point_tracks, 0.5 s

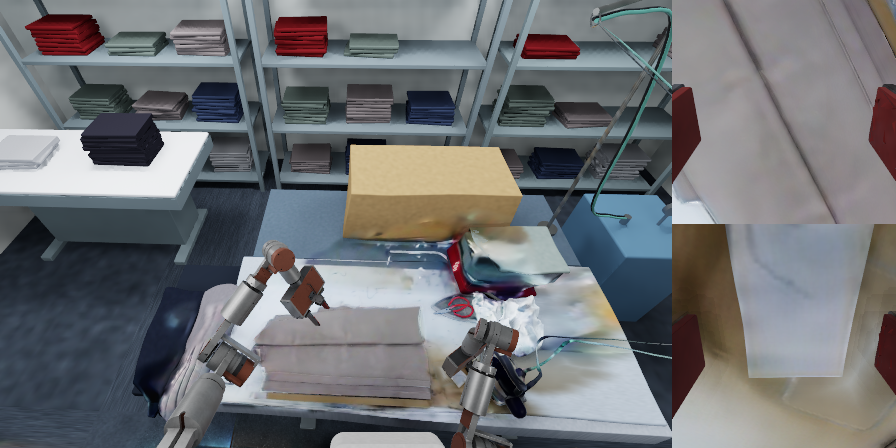R 427 510 1249, 1 69 73, -83 41 -38, 65. L -51 303 1186, 46 76 47, -44 65 -62, 62. Camera 1291, -1 -69 -72
0: (465.5, 354.0, 1.162)
1: (465.0, 361.5, 1.265)
2: (448.4, 375.1, 1.233)
10: (303.0, 290.2, 1.130)
11: (315.1, 324.2, 1.161)
12: (326.5, 304.5, 1.212)

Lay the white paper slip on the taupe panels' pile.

0: (464.2, 354.9, 1.163)
1: (463.8, 362.3, 1.266)
2: (447.3, 375.8, 1.235)
10: (303.8, 290.9, 1.130)
11: (315.9, 324.9, 1.160)
12: (327.3, 305.2, 1.211)
